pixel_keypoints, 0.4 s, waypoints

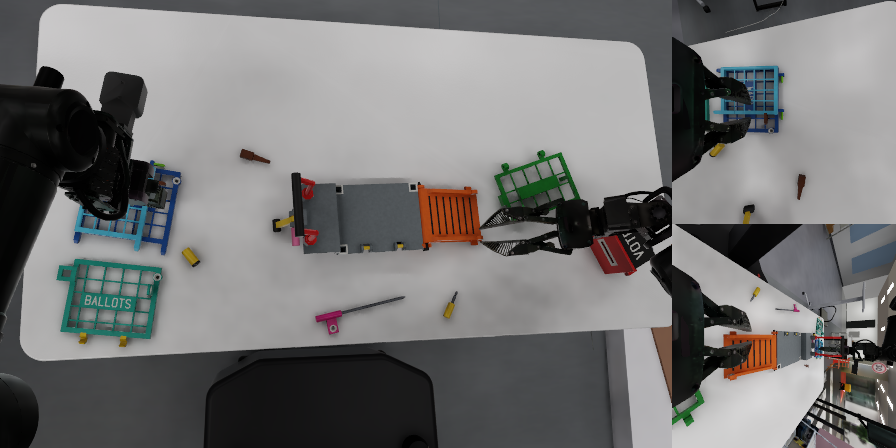R 264 19 851, -92 12 36, -7 -99 15, 22. L -316 -38 785, -17 15 98, 98 15 15, 27. Camera 843, 18 -16 -97

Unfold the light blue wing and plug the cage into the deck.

R723505500650536500647497500 L292444516323473513297466515
